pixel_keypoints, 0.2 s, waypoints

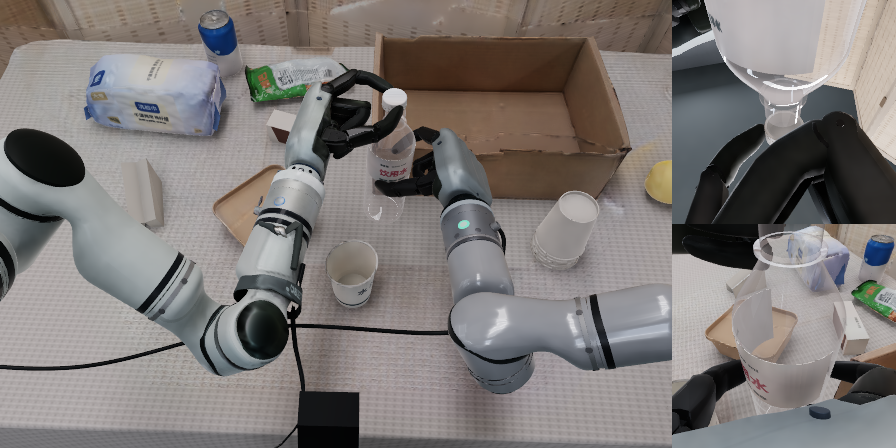R 70 -72 725, -84 -11 53, 41 -77 49, 55, tips -1 97 122, -13 140 143, -18 80 87, -32 84 75, -49 86 65. L 65 -139 627, 87 -45 -22, -28 -80 53, 26, tips 16 95 117, 41 118 142, 31 82 79, 47 86 69, 60 82 58. Camera 729, -4 -55 -84

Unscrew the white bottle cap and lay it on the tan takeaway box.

R644430499550433515558409484i500500500 L465392500553309491558328514t500500500
